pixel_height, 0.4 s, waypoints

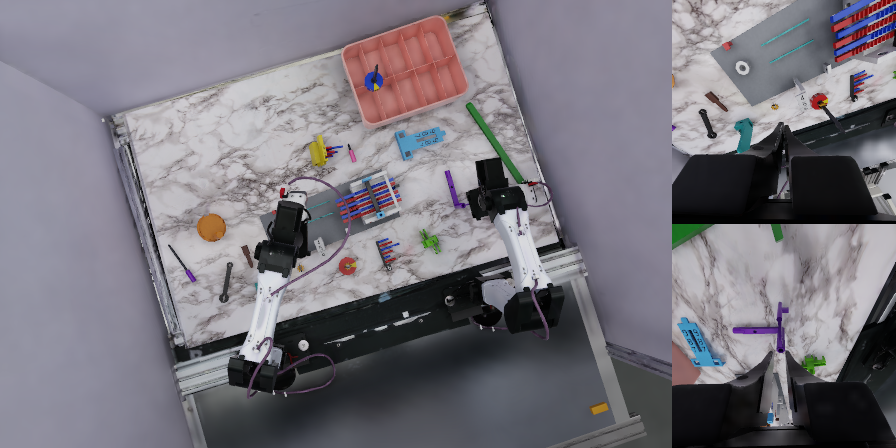R 369 1357 128, 22 97 12, 27 6 -96, 17. L -94 1294 18, 14 96 26, 99 -14 -3, 0. Camera 1462, 0 100 5, 100 0 0

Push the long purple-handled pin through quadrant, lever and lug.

R470199111480450501543 L300243168500500500500
